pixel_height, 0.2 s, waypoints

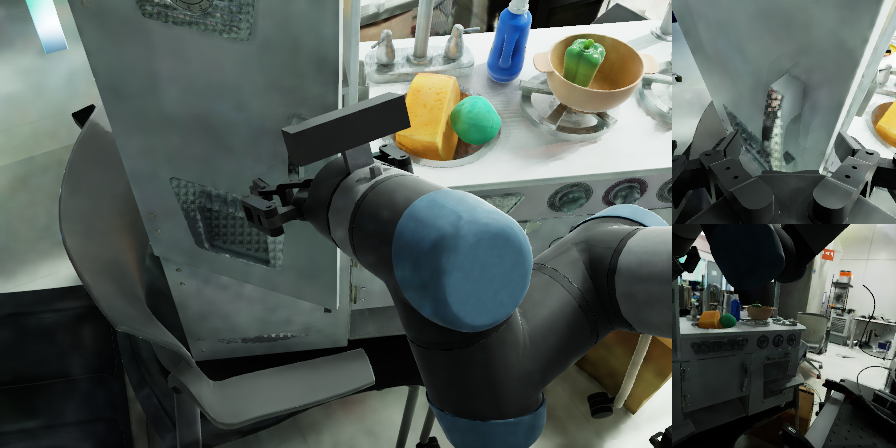R -30 485 447, -38 54 75, 89 0 45, 85. Camera 725, 0 78 62, 100 0 0

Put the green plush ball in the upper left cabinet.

R271206244501500500501
